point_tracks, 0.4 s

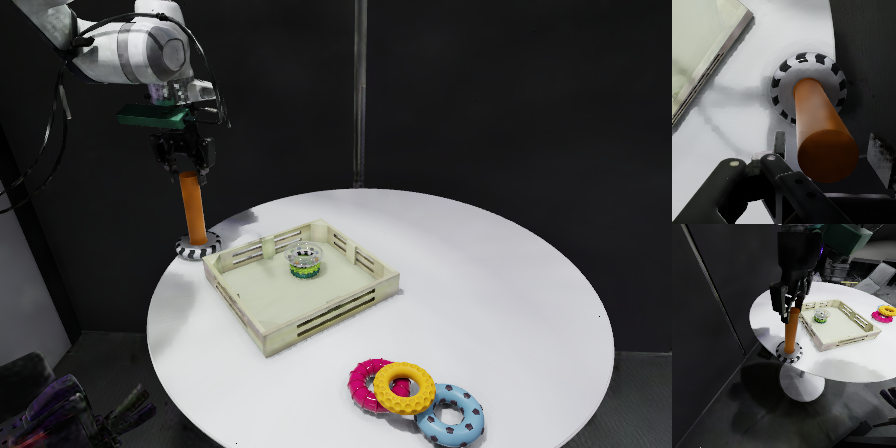R -319 -95 934, 0 87 49, -96 -14 24, 63. Camera 548, -1 -87 -49
0: (178.9, 125.3, 0.876)
1: (205.6, 182.1, 0.925)
2: (171.9, 177.8, 0.944)

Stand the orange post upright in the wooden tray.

0: (177.8, 120.6, 0.871)
1: (192.6, 176.5, 0.926)
2: (182.8, 175.3, 0.932)
